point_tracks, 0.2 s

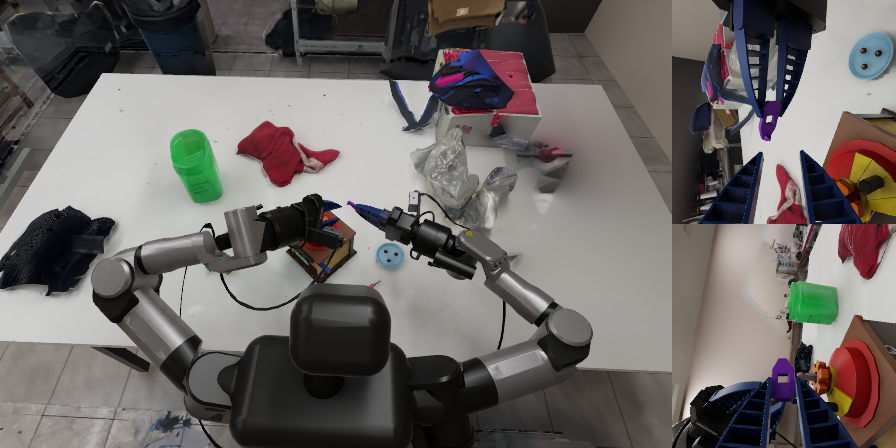R 62 -36 991, -87 -40 29, 9 45 89, 20. L -2 -29 972, 66 -20 72, -16 90 40, 31. Camera 1051, 0 -55 -83
0: (401.4, 229.1, 0.956)
1: (359.3, 206.8, 0.974)
2: (359.8, 214.0, 1.009)
10: (301.3, 221.8, 0.886)
11: (333.7, 221.6, 0.983)
12: (336.8, 203.6, 0.962)

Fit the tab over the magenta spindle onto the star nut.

0: (398.0, 226.5, 0.952)
1: (355.1, 207.9, 0.979)
2: (356.1, 210.7, 0.998)
10: (295.5, 222.4, 0.888)
11: (328.7, 222.6, 0.984)
12: (330.9, 203.9, 0.966)
